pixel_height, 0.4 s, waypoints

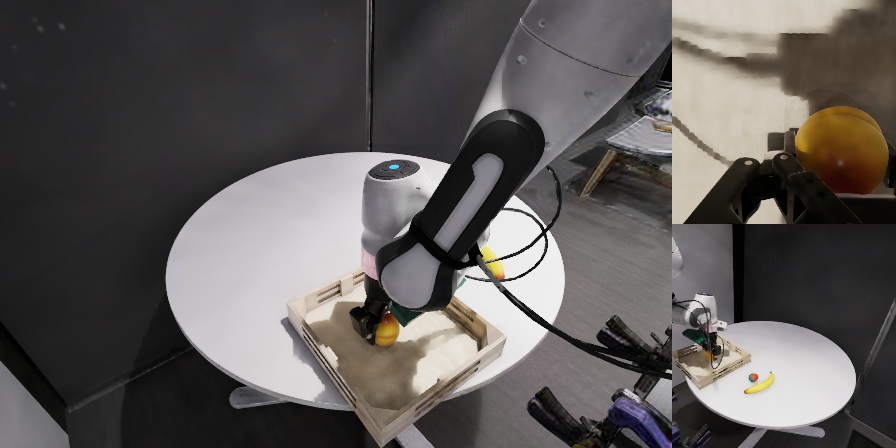R 66 578 465, -1 100 1, -80 0 -60, 54. Camera 602, -2 57 82, 100 4 0

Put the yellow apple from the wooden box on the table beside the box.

R383300106500500500460
